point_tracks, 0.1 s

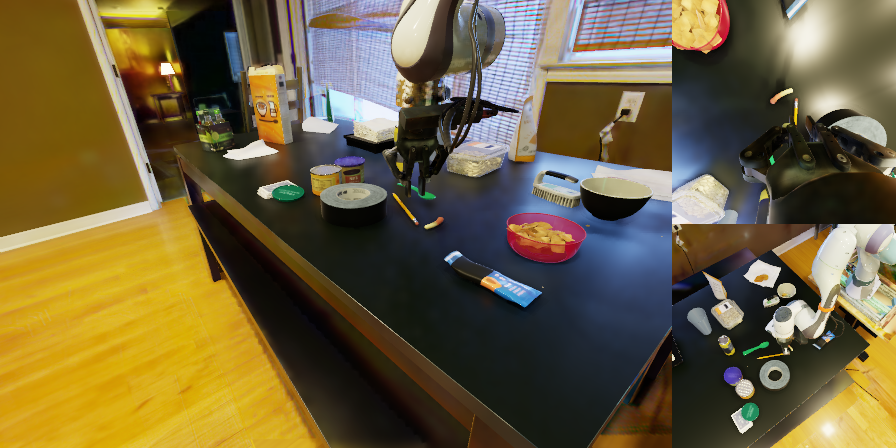R 167 -73 686, 7 89 45, -99 12 -9, 26. Camera 330, -7 -89 -45
0: (417.5, 131.8, 0.633)
1: (425.3, 188.5, 0.689)
2: (404.3, 190.8, 0.684)

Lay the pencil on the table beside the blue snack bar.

0: (416.3, 141.9, 0.642)
1: (424.1, 196.9, 0.698)
2: (403.4, 199.4, 0.694)
